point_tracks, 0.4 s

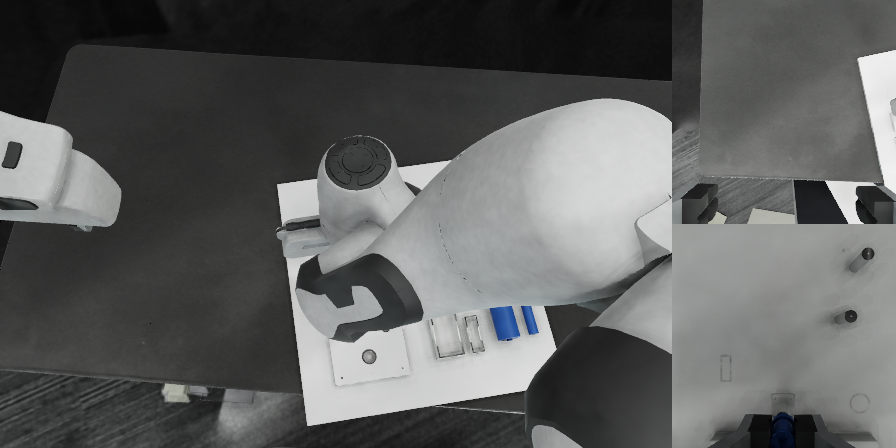R 22 35 803, 0 35 94, 99 -14 5, 12. L -298 -7 517, -1 34 94, 100 6 -1, 78. Camera 807, 0 -35 -94
0: (353.0, 218.5, 0.690)
1: (340.3, 248.2, 0.802)
2: (360.9, 245.2, 0.804)
10: (-47.0, 162.8, 0.404)
11: (84.2, 220.6, 0.517)
12: (-14.2, 214.2, 0.518)

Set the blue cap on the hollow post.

0: (352.8, 219.8, 0.697)
1: (344.1, 248.5, 0.809)
2: (356.8, 246.7, 0.810)
